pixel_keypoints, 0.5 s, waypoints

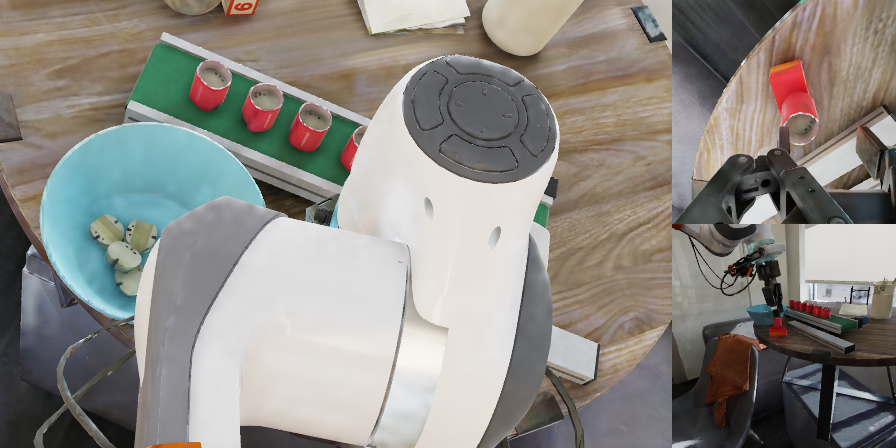R 12 74 711, -16 37 92, -51 -83 24, 55. Camera 711, 31 -43 -85

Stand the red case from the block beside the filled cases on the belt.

R536621498539735503493619502
